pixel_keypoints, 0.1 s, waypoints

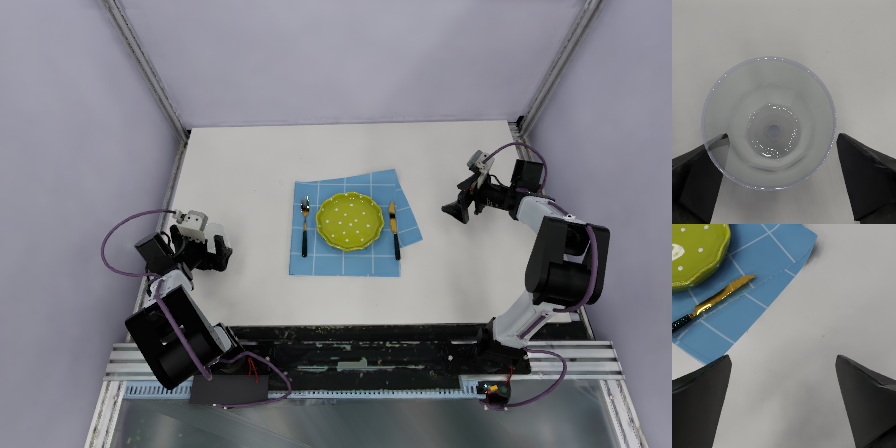R 319 -76 1007, -74 -27 62, 59 -70 40, 88. L -332 60 1003, 27 -48 83, 96 21 -19, 88. Camera 955, -3 -50 -87

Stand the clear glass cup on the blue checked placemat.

R661474501606481498625437502 L354568517398537518360524515
